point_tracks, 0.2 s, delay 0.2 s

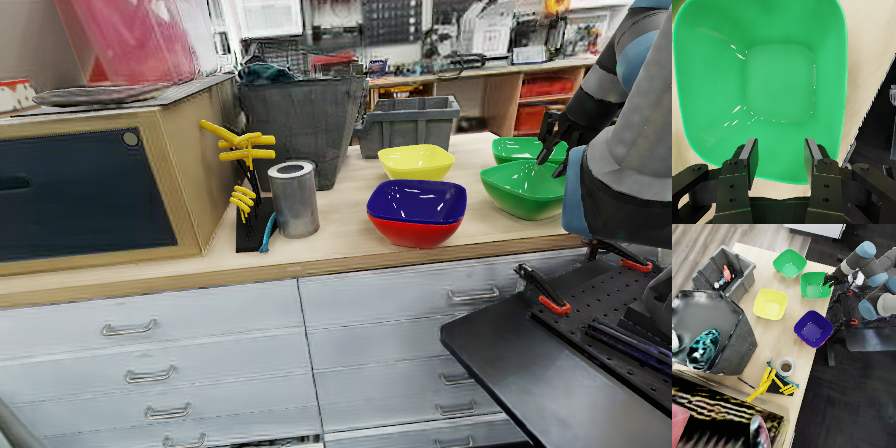R 442 -124 678, -7 64 76, 39 72 -58, 35. Camera 397, -8 -87 -48
0: (590.8, 110.2, 0.587)
1: (542.4, 155.3, 0.694)
2: (563.1, 172.0, 0.662)

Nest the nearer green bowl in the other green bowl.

0: (602.6, 111.0, 0.579)
1: (551.9, 156.5, 0.686)
2: (573.1, 173.3, 0.654)
